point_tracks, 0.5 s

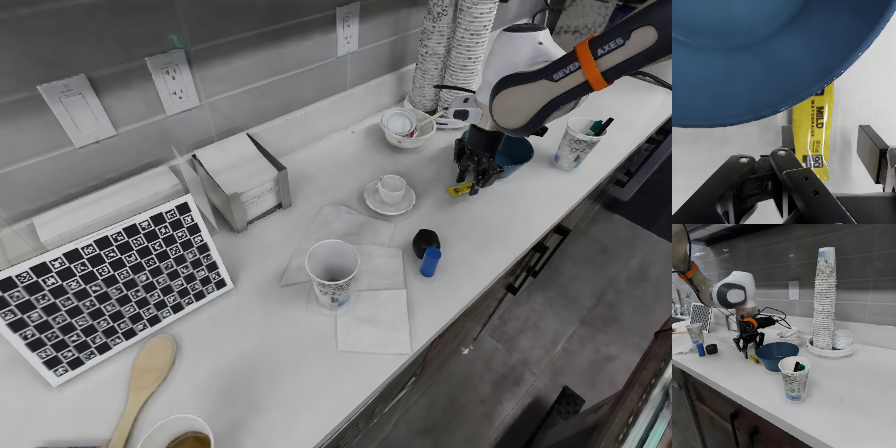R 316 -94 844, -1 69 72, 37 67 -64, 46. Camera 581, 1 -67 -74
0: (483.1, 141.7, 0.757)
1: (459.3, 176.7, 0.865)
2: (476.2, 193.3, 0.822)

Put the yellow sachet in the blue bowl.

0: (480.0, 145.1, 0.767)
1: (456.8, 178.3, 0.876)
2: (473.1, 195.1, 0.835)
